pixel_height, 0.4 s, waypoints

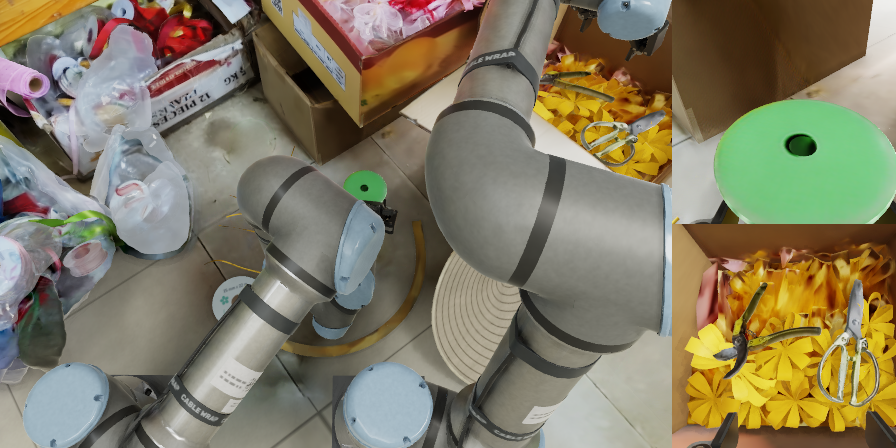R 443 724 695, 19 97 17, 68 0 -74, 87. L 42 1137 622, 10 47 88, 99 1 -12, 88. Camera 1198, -2 90 44, 100 2 0

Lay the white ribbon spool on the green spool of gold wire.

R607043474500500500501 L360218097492499502500
